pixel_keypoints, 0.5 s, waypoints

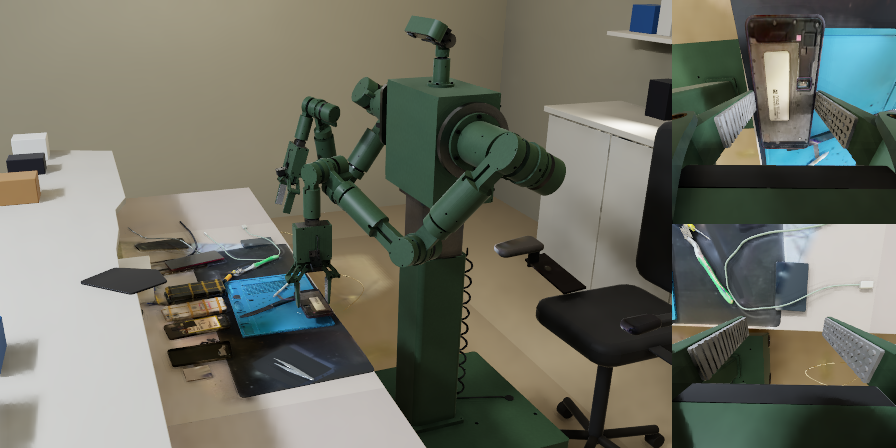R -174 -49 2313, -27 93 23, -33 -32 89, 85. L -60 201 1859, 0 94 35, -96 10 -27, 70. Camera 860, 0 -94 -34

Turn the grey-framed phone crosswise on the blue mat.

L477556502462623503492617501
